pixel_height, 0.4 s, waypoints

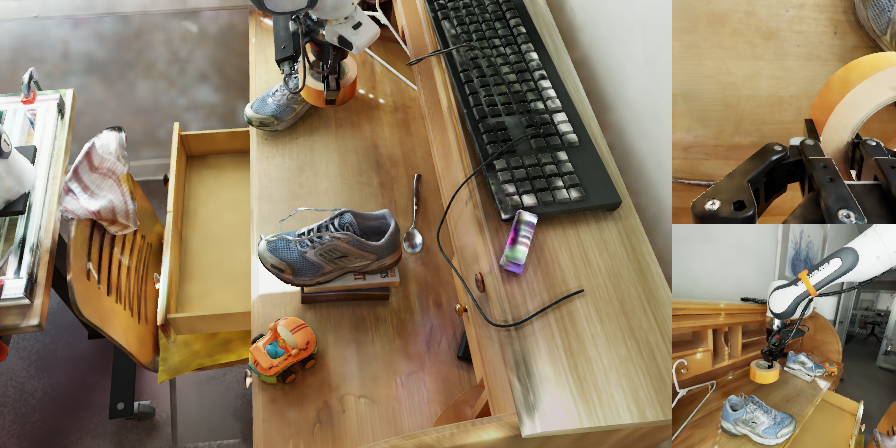R -12 864 881, -1 100 2, -9 -3 100, 23. Camera 1171, 0 83 55, 100 0 0

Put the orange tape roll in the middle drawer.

R259088341497500500477
